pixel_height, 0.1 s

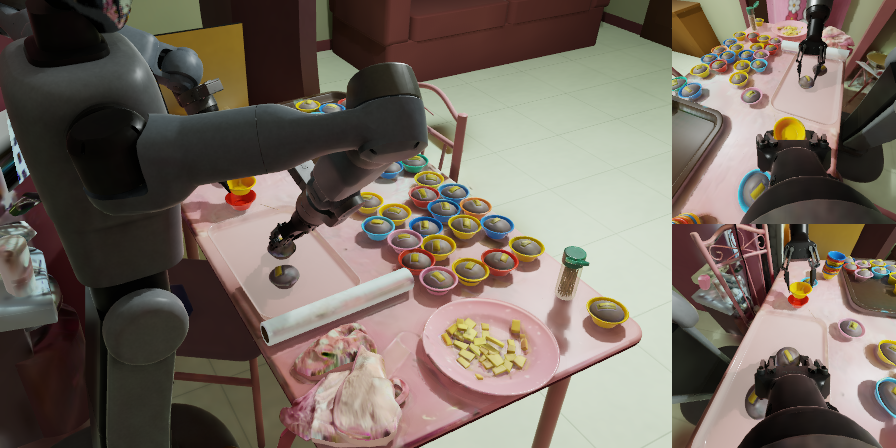R -113 836 1127, -39 80 46, 76 -1 66, 54. L -225 804 1325, 44 82 -37, -66 1 -75, 73. Camera 869, 0 57 82, 100 -1 0

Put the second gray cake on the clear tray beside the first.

R282240045500500500513 L240191044500500501498
